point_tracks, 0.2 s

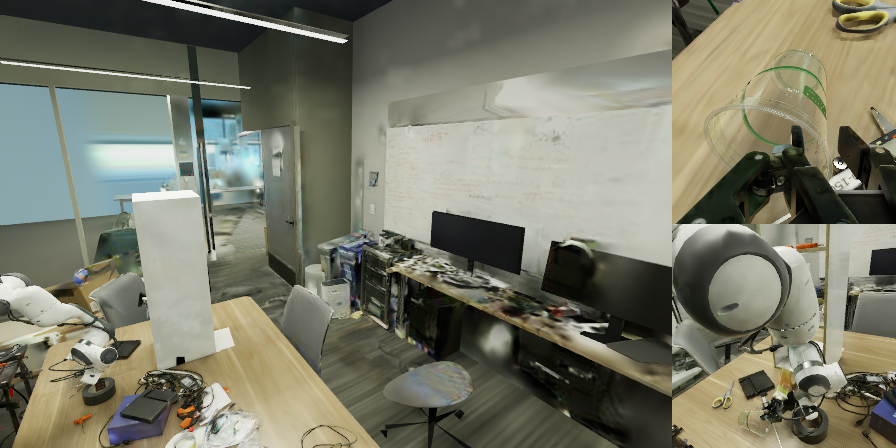R -1272 753 1592, -73 46 51, 50 -14 85, 28. Camera 1152, 0 -97 -24
0: (93.9, 366.8, 1.531)
1: (80.2, 374.8, 1.571)
2: (91.5, 369.6, 1.612)

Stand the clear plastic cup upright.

0: (94.8, 367.3, 1.536)
1: (83.6, 373.9, 1.585)
2: (90.2, 370.8, 1.610)
